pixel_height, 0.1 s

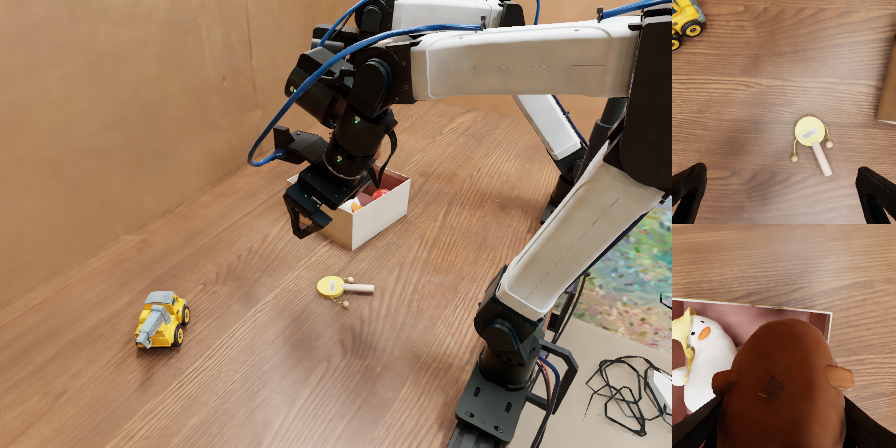R 29 370 851, -12 97 19, 62 -8 78, 56. L -25 350 513, -34 91 22, 52 0 85, 91. Camera 541, 0 58 81, 100 0 0

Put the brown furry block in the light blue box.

R348137165498506500459 L319215190500500500501
